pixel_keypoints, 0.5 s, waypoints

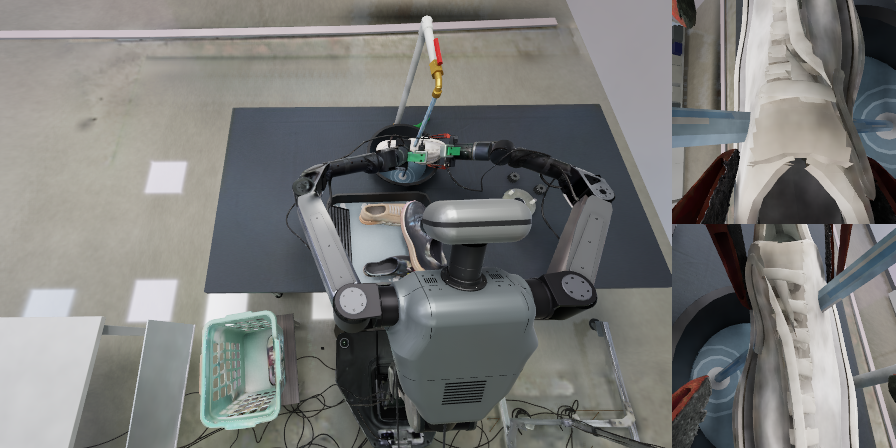R 357 -267 1112, -80 -16 58, 2 -97 -23, 90. L 265 -268 1131, 47 -31 82, -3 93 37, 59. Camera 1166, 0 -36 -93

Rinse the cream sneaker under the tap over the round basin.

R624393511590418511593368510 L560399500570401494570385506
